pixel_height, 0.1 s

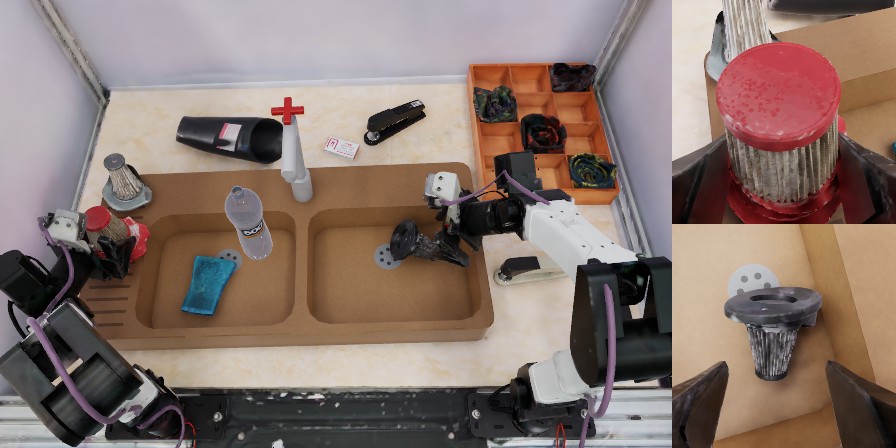R 140 872 466, -77 60 23, 23 -7 97, 74. L -447 842 464, 24 19 95, 97 3 -25, 69. Camera 964, -4 87 49, 100 5 0

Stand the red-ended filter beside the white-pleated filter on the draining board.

R438240077495503498501 L111237114503501498459
